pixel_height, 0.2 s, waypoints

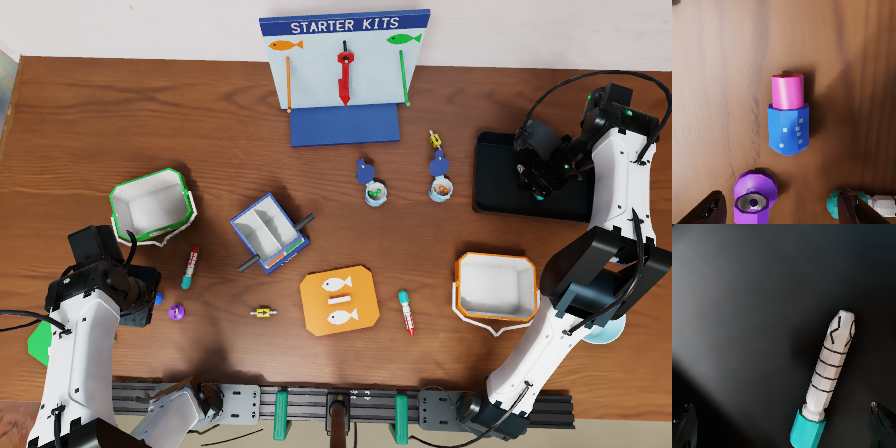R 406 801 306, -13 99 9, 73 3 68, 66. L -368 792 57, -17 98 2, 13 1 99, 45. Camera 874, 0 97 25, 100 0 0

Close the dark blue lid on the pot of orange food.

R524168101508470502501 L145297082500500500501
